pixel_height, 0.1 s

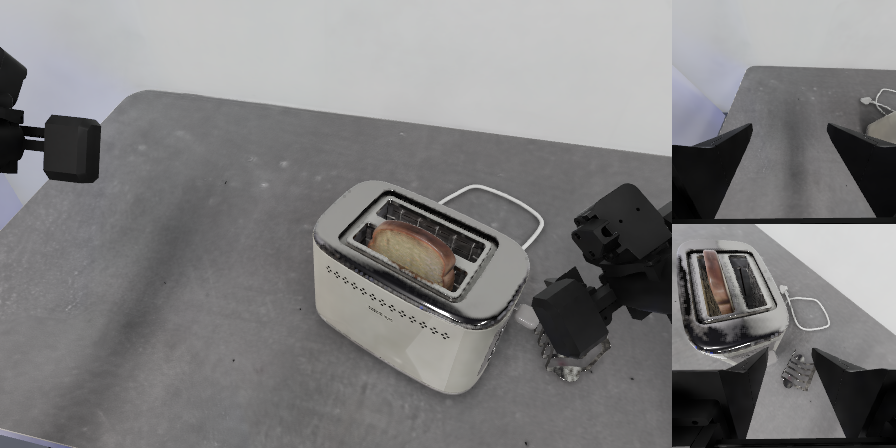R 252 420 330, -23 72 65, 84 -19 51, 51. L -316 348 451, 12 64 76, 99 1 -16, 86. Camera 630, 0 72 69, 100 0 0

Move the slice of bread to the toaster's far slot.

R565268215495496500501 L054146282
